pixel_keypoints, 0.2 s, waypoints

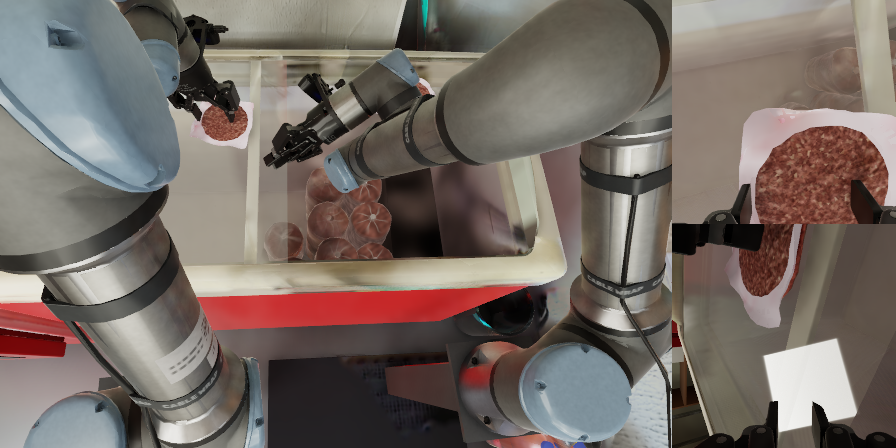R -129 -130 809, -81 49 33, 43 10 90, 26. L -257 -228 837, 10 38 92, 99 8 -14, 71. Camera 722, 7 -35 -93

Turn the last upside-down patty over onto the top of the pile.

R484357500431401496445411503 L373281502414345501377341502
